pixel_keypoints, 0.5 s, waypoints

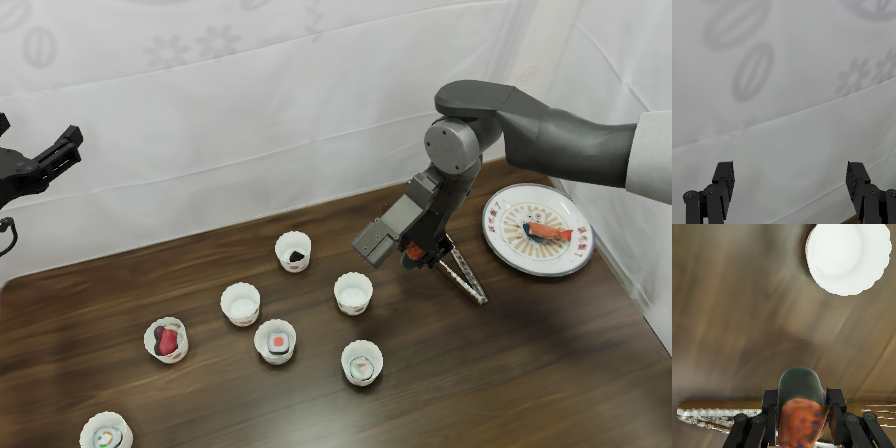R 116 44 814, -11 55 83, -69 -64 34, 31. L -292 -90 526, 22 -72 66, 97 18 -13, 72. Camera 801, 0 -56 -83

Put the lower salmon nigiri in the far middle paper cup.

R455506479452585483435558475 L128493500
